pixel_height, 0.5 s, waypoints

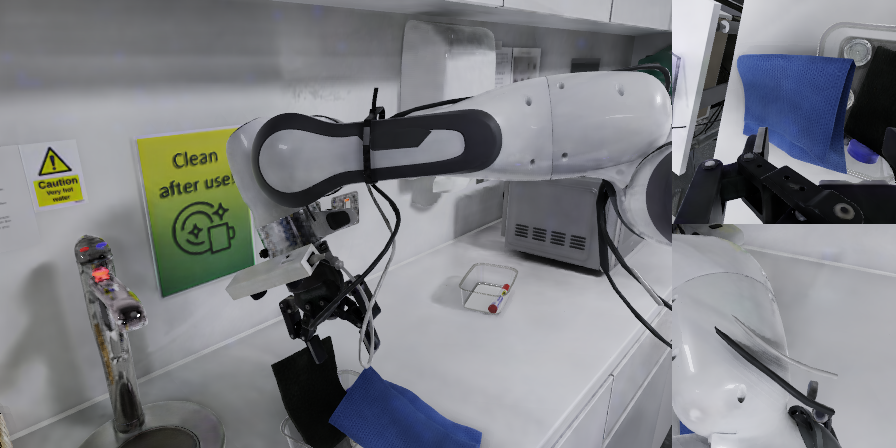R 4 370 550, 37 90 -22, -79 43 43, 88. Camera 516, -1 30 95, 100 4 0

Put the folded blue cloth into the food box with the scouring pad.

R368410073500494495500
